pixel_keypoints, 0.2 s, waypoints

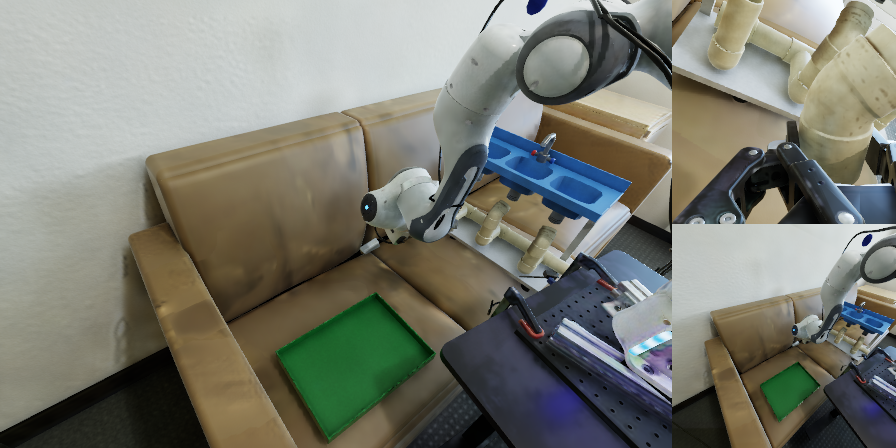R 340 1 993, 77 11 63, 62 9 -78, 49. Camera 820, 7 -75 -66

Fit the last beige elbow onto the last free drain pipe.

R592487549613481523621485557
